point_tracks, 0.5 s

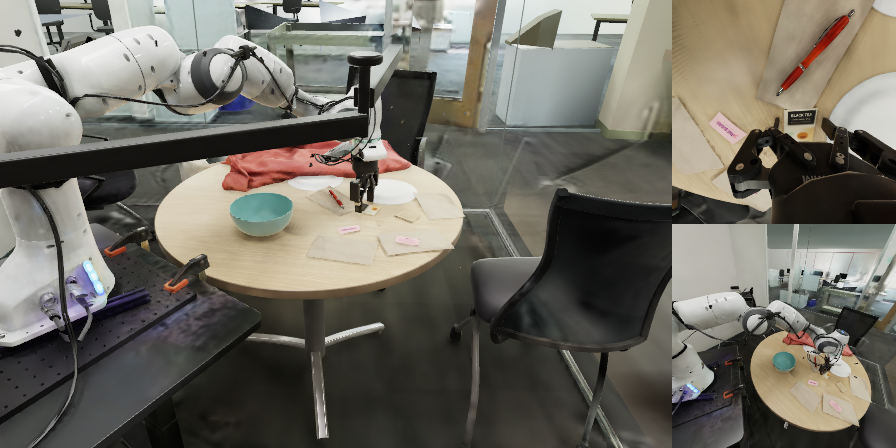R 84 -55 1364, 1 88 48, 48 -43 77, 76. Camera 632, 0 -87 -49
0: (365.1, 167.8, 1.306)
1: (357.0, 212.0, 1.328)
2: (371.0, 199.2, 1.401)

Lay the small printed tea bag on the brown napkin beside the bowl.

0: (365.3, 171.5, 1.313)
1: (357.7, 214.5, 1.339)
2: (369.9, 203.2, 1.404)
